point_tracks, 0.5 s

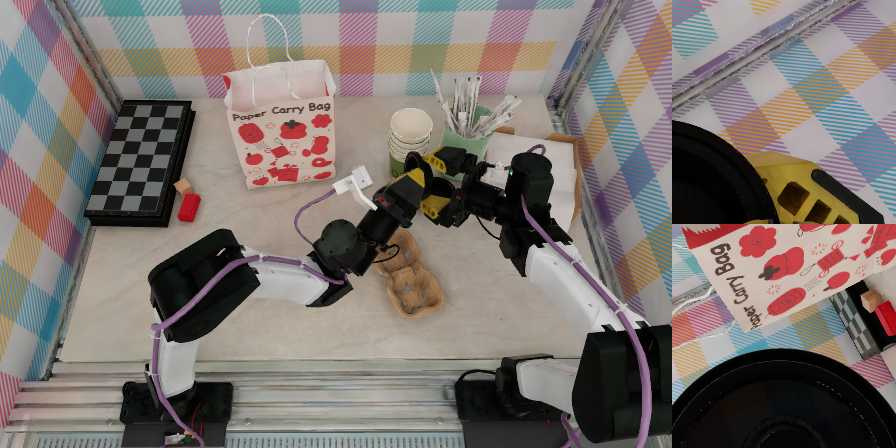R 159 -81 859, -79 -38 49, -4 82 58, 72. L 135 -82 815, 60 -80 9, 16 1 -99, 7. Camera 949, -1 -51 -86
0: (489.5, 202.8, 0.801)
1: (429.8, 155.2, 0.833)
2: (422.2, 200.2, 0.886)
10: (374.2, 232.1, 0.804)
11: (418.9, 174.3, 0.801)
12: (413.7, 175.8, 0.828)

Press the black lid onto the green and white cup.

0: (490.6, 202.5, 0.801)
1: (430.5, 156.1, 0.833)
2: (423.3, 199.0, 0.884)
10: (372.4, 232.2, 0.803)
11: (418.8, 174.0, 0.792)
12: (410.3, 176.3, 0.835)
